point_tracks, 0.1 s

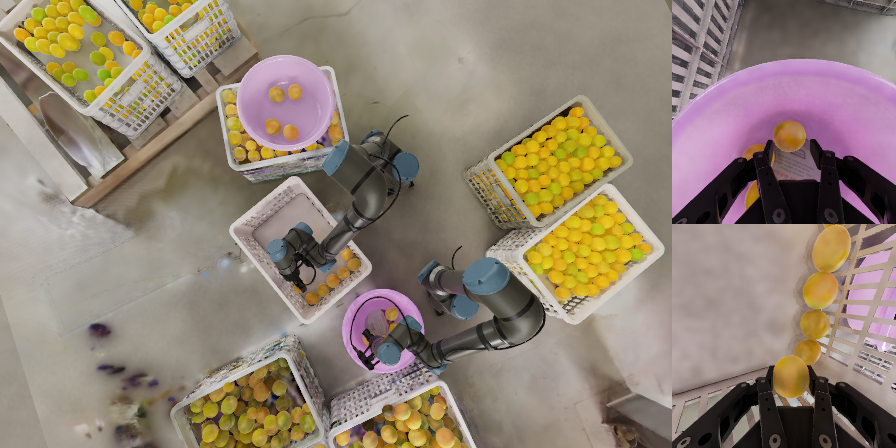R -159 281 1378, 23 61 76, 62 51 -60, 51. L 156 516 1361, -12 20 97, -67 -74 7, 59. Camera 1473, 1 -8 -100
0: (291.5, 273.5, 1.287)
1: (296.3, 281.6, 1.399)
2: (305.0, 291.5, 1.357)
10: (377.8, 344.9, 1.244)
11: (365.1, 333.2, 1.364)
12: (377.0, 346.8, 1.358)

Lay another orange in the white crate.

0: (291.7, 273.5, 1.286)
1: (298.8, 284.3, 1.387)
2: (302.7, 288.7, 1.368)
10: (377.7, 344.6, 1.248)
11: (363.5, 331.5, 1.368)
12: (378.3, 348.4, 1.361)
